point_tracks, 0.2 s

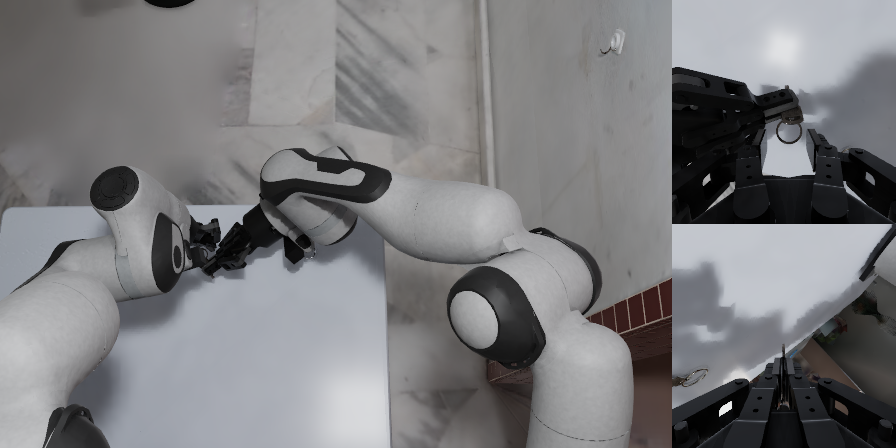R -231 77 1180, -78 58 25, 12 52 -84, 3. L -252 44 1151, 13 28 95, -95 30 4, 36. Camera 1239, 0 -31 -95
0: (260.5, 228.3, 1.150)
1: (212.7, 261.6, 1.190)
2: (212.2, 268.9, 1.170)
10: (173.0, 230.1, 1.037)
11: (183.4, 252.5, 1.152)
12: (212.4, 243.3, 1.149)

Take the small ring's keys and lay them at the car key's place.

0: (260.1, 228.2, 1.148)
1: (212.2, 262.3, 1.186)
2: (211.8, 268.6, 1.168)
10: (172.0, 230.2, 1.038)
11: (182.0, 252.3, 1.154)
12: (211.0, 242.9, 1.152)
